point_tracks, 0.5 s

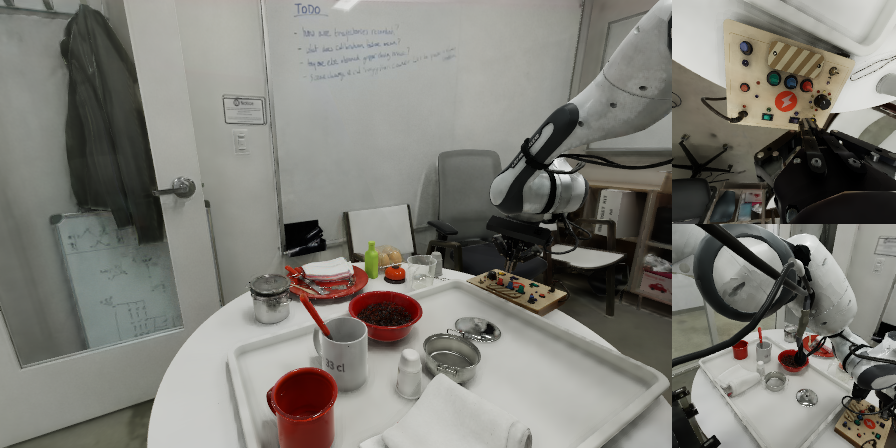R 498 122 857, 4 89 46, -70 -30 64, 0. Camera 415, -3 -97 -25
0: (520.4, 230.0, 0.802)
1: (514.0, 268.2, 0.851)
2: (506.5, 265.5, 0.864)

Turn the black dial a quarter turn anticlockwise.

0: (501.4, 223.5, 0.801)
1: (502.6, 262.0, 0.845)
2: (494.9, 260.2, 0.858)
